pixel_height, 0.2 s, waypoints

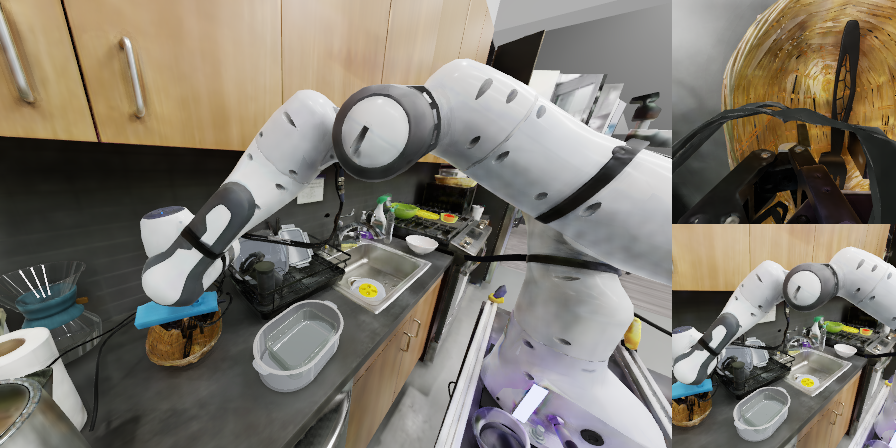R -348 470 444, -4 99 12, -90 1 -43, 35. Camera 640, 2 31 95, 100 -7 0

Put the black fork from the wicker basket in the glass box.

R191335152499503501501
